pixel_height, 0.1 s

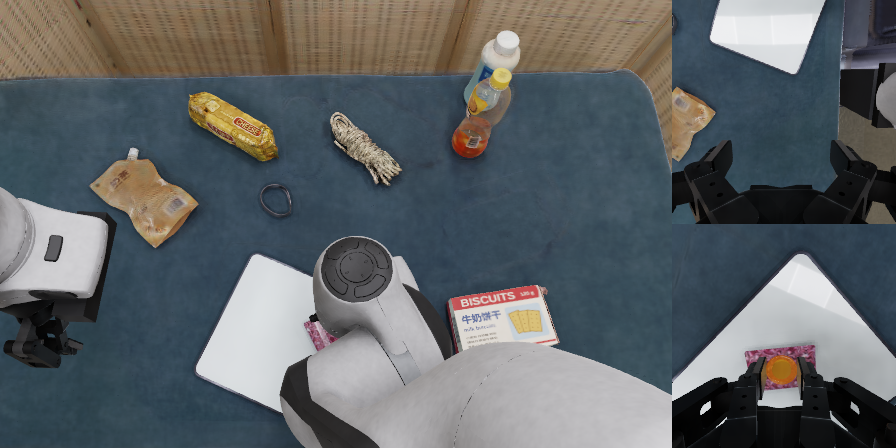R 26 796 132, 0 100 0, 38 0 -92, 27. L -273 559 117, -2 100 -3, -3 -3 -100, 85. Camera 872, 1 93 36, 100 -1 0

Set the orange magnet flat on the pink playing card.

R336333063500496500473
